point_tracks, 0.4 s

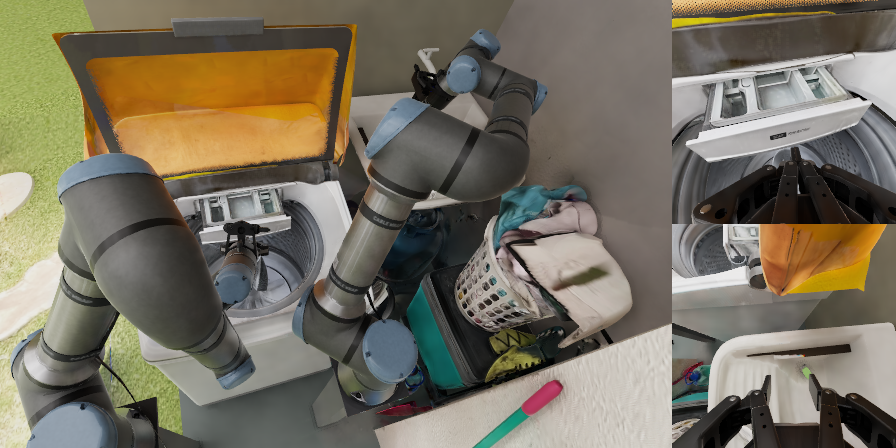R 222 -295 1160, -47 47 75, -19 -88 44, 49. L -251 49 1077, -13 -25 96, 99 5 15, 1. Camera 1818, 15 -54 -83
0: (435.3, 98.7, 1.070)
1: (412.2, 135.9, 1.145)
2: (406.1, 118.3, 1.175)
10: (242.8, 255.2, 0.962)
11: (250.9, 241.5, 1.079)
12: (243.5, 241.2, 1.076)

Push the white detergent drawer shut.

0: (427.8, 107.4, 1.248)
1: (413.0, 140.5, 1.324)
2: (402.7, 128.8, 1.341)
10: (241.2, 232.2, 1.013)
11: (249.2, 221.3, 1.130)
12: (242.2, 220.9, 1.127)
